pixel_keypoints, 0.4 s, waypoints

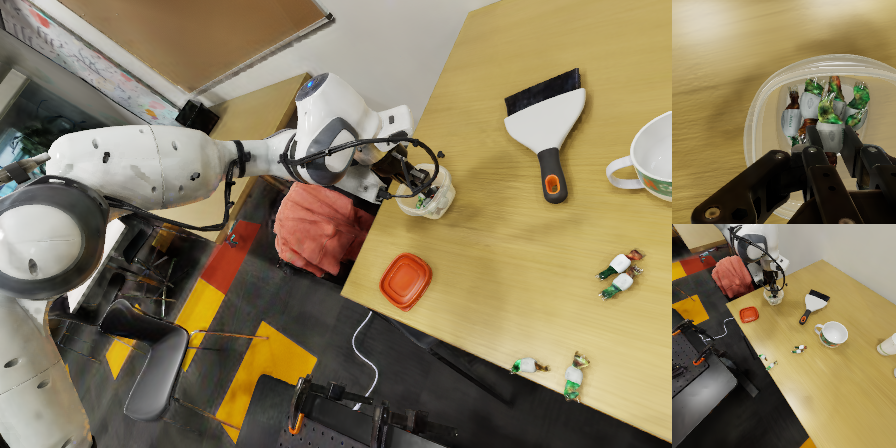R 190 -73 803, 67 44 59, -50 -32 81, 20. Camera 631, -67 -44 -59

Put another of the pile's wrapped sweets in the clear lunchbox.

R551400488591451482576442494
